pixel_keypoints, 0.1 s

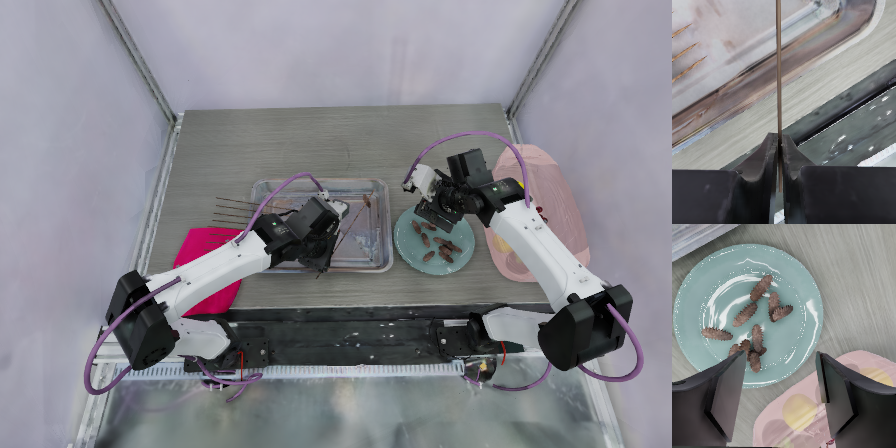R 249 -35 892, -29 -1 96, 44 -89 12, 59. L -22 90 867, 39 14 91, 85 33 -42, 2. Camera 941, -1 -47 -88

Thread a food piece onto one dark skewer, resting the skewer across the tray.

R645479510603509500619466513 L492550510509543519504540513
